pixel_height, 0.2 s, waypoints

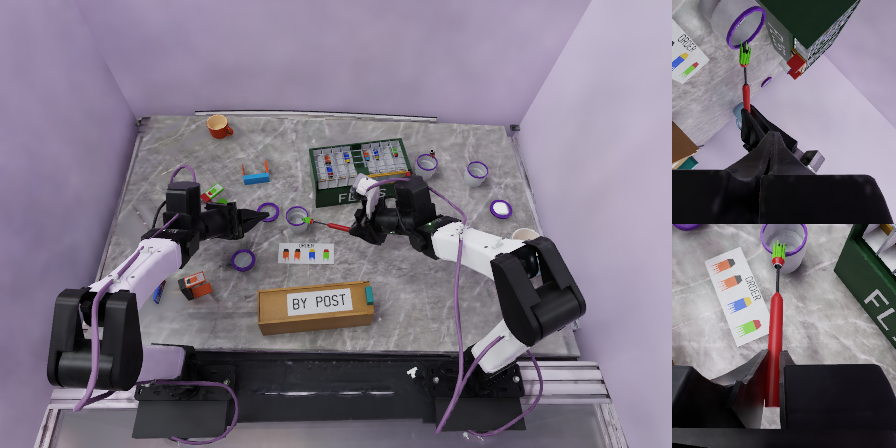R 62 857 492, -80 49 35, 41 2 91, 12. L -149 805 494, 59 55 60, -7 -70 71, 0. Camera 965, 2 86 51, 100 -2 0

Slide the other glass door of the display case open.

R355225120500502495488 L261214161500500500500
